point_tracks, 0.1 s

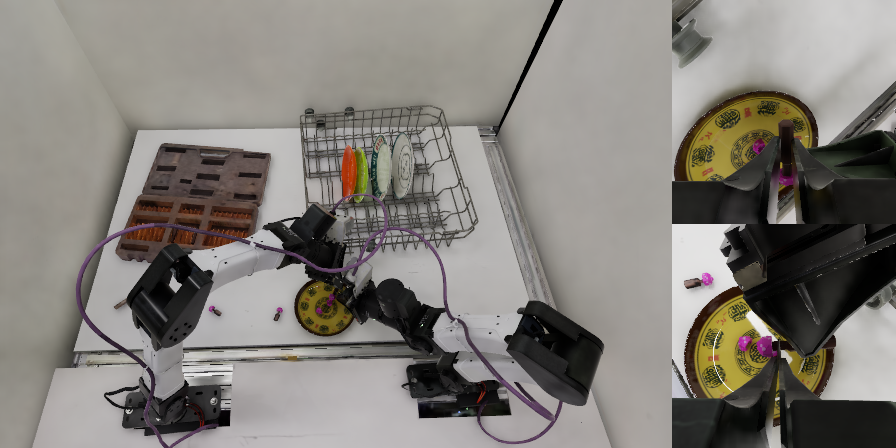R 12 172 971, -76 -24 60, 57 -69 45, 2. L 4 139 986, 54 35 76, 78 13 -61, 11. Camera 984, 2 -53 -85
0: (383.5, 316.3, 0.900)
1: (338.3, 300.8, 0.967)
2: (343.6, 293.5, 0.976)
10: (308.0, 269.1, 0.895)
11: (343.0, 283.7, 0.977)
12: (332.8, 280.8, 0.996)

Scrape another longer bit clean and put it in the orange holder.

0: (382.6, 316.6, 0.904)
1: (338.1, 300.9, 0.972)
2: (342.9, 294.3, 0.981)
10: (308.1, 268.7, 0.896)
11: (341.2, 282.9, 0.982)
12: (334.6, 281.1, 0.994)
